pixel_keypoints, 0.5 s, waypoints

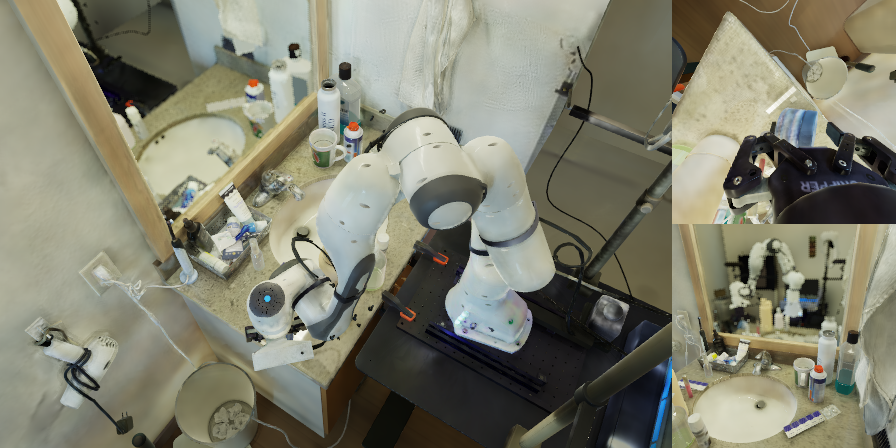R -152 288 1223, -5 42 91, -97 18 -14, 88. Camera 1193, 0 -59 -81

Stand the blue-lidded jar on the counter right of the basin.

R441650501465658502422672501
